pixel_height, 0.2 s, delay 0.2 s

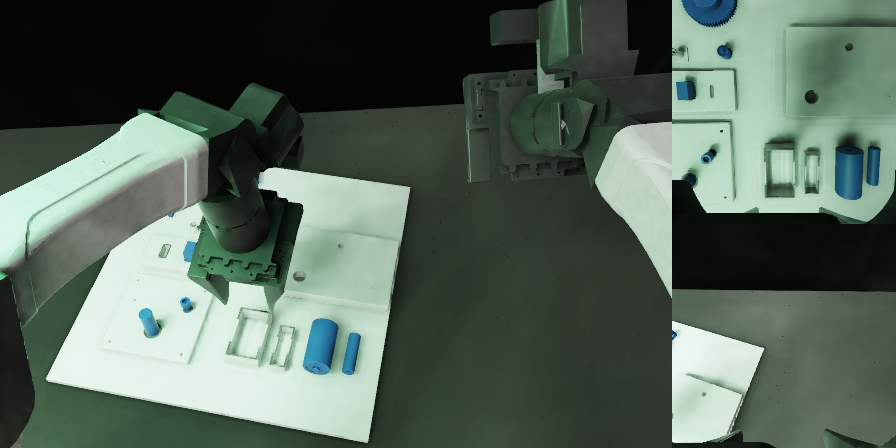R 181 502 478, -10 69 71, 99 2 13, 70. L -96 612 383, 6 98 20, 98 -3 -19, 51. Camera 717, 0 78 63, 100 0 0

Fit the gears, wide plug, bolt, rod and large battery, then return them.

R506169215500500500499 L300315094488498504499
